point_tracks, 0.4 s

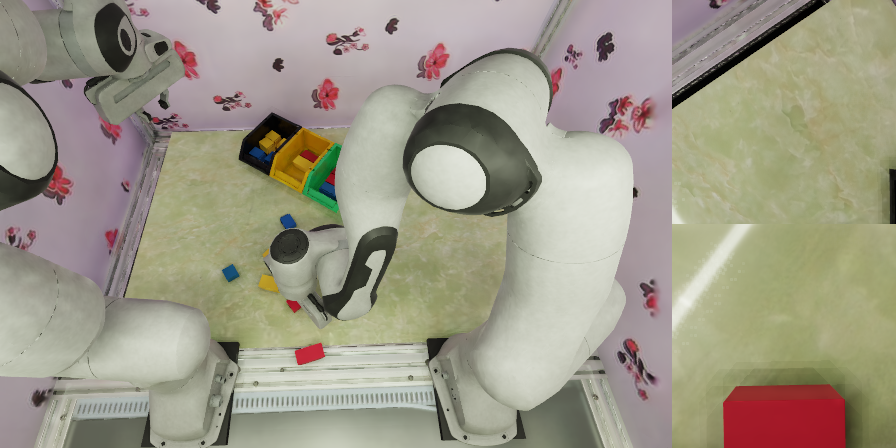R -86 183 853, -1 51 86, -64 -67 39, 31. L -401 -253 769, -1 51 86, 54 -72 43, 37. Camera 851, 0 -51 -86
0: (297.2, 280.1, 0.749)
1: (307.4, 306.1, 0.843)
2: (295.1, 290.6, 0.862)
10: (127.6, 60.5, 0.666)
11: (165.0, 102.6, 0.782)
12: (145.2, 117.6, 0.757)

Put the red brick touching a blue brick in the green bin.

0: (298.0, 260.6, 0.701)
1: (306.7, 287.2, 0.798)
2: (298.5, 277.2, 0.810)
10: (127.6, 60.5, 0.666)
11: (165.1, 102.6, 0.782)
12: (145.0, 117.7, 0.757)
